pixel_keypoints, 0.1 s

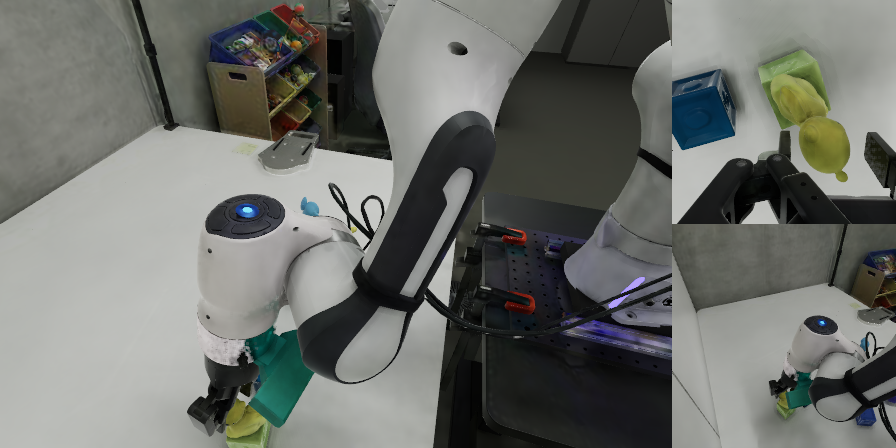R -149 263 521, -20 80 57, -43 45 -78, 57. Camera 663, 0 -76 -65

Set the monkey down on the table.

R401697497415737500378809493
